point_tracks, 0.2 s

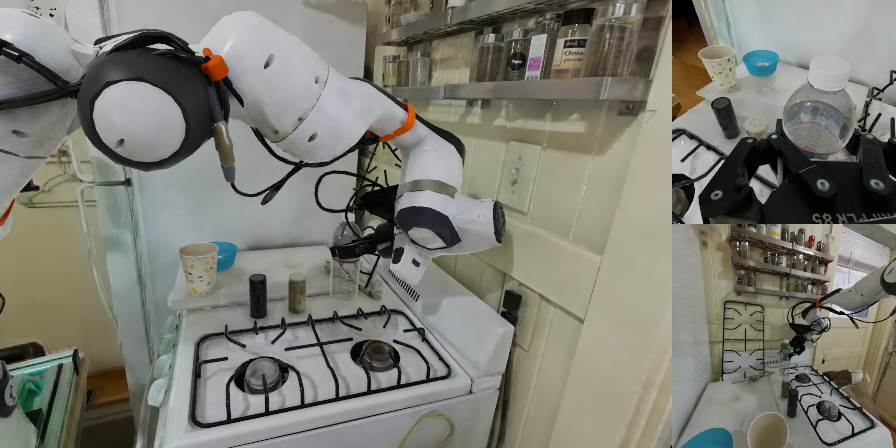R 19 53 810, -68 16 71, 68 -21 70, 63. Camera 496, 5 -94 -33
0: (386.9, 240.8, 0.725)
1: (331.5, 252.8, 0.781)
2: (356.4, 243.1, 0.839)

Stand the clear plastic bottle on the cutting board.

0: (381.7, 235.4, 0.738)
1: (333.8, 245.6, 0.807)
2: (346.7, 240.8, 0.838)
